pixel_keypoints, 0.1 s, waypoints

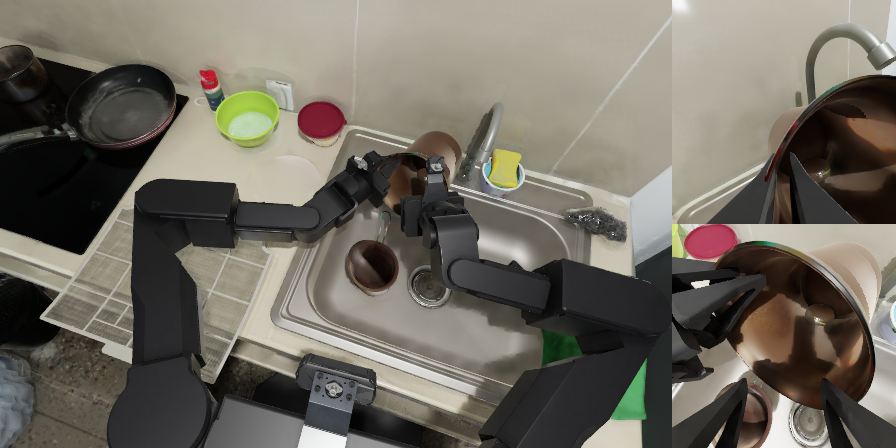R 162 -41 777, -8 -34 94, 99 -10 5, 56. L 121 -130 821, 76 -58 29, 64 74 -21, 9. Base. Camera 860, 0 -47 -88

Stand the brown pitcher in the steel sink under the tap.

R606501494564472494606466495 L515453501563410501555399499 B500500500
